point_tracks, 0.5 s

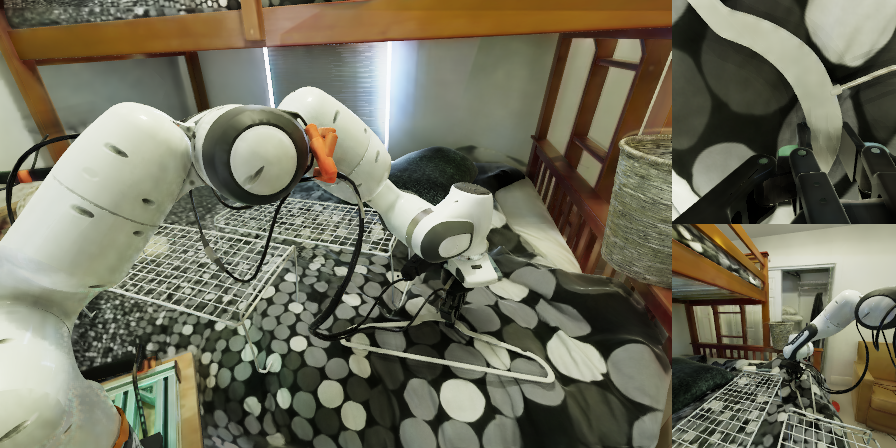R 279 231 793, 6 87 49, 61 -42 67, 23. Camera 626, -5 -87 -49
0: (458.2, 280.7, 0.734)
1: (448.5, 325.4, 0.779)
2: (455.2, 314.5, 0.808)

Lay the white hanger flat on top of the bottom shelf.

0: (465.9, 227.5, 0.667)
1: (456.6, 277.2, 0.718)
2: (459.9, 272.5, 0.732)
